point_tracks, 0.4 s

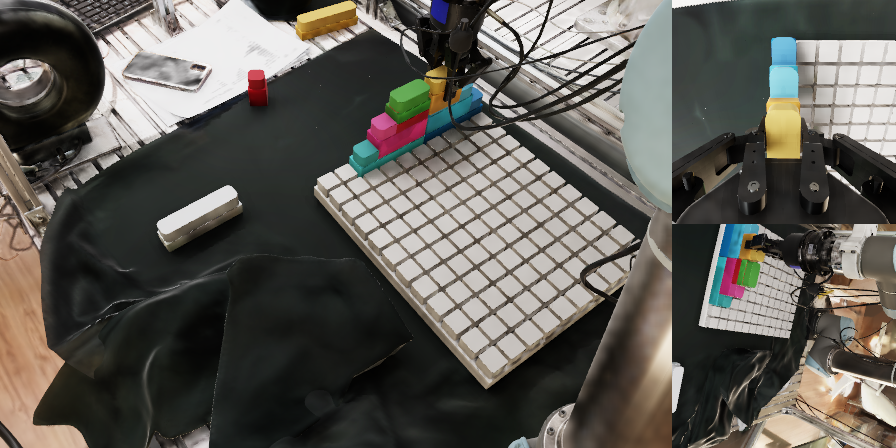R 162 -210 892, -2 60 80, 58 66 -48, 32. Camera 716, 2 -60 -80
0: (456.9, 16.6, 0.796)
1: (431.4, 77.0, 0.904)
2: (454.1, 95.6, 0.879)

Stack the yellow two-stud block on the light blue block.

0: (455.4, 20.1, 0.801)
1: (437.0, 85.5, 0.902)
2: (445.8, 92.7, 0.892)
